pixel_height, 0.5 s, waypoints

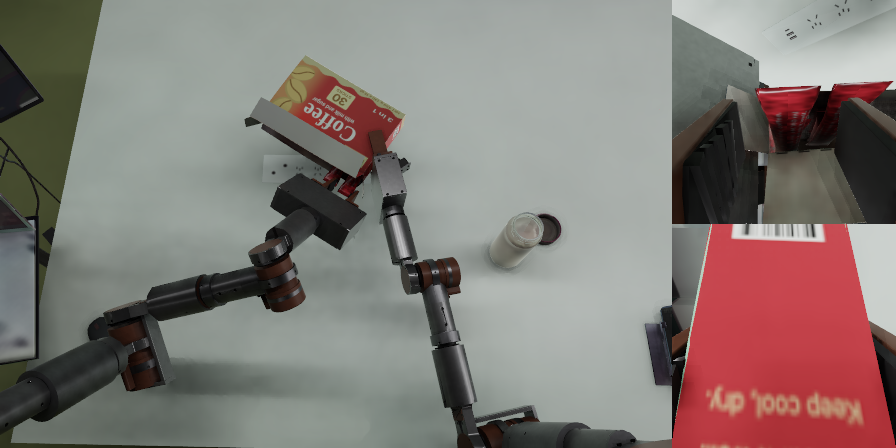R 76 1010 562, -19 -1 98, 1 100 2, 42. L 9 994 449, 39 66 64, -84 -3 55, 39. Camera 1191, 0 93 36, 100 0 0

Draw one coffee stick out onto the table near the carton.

R376144182500500500498 L345190188500500500501
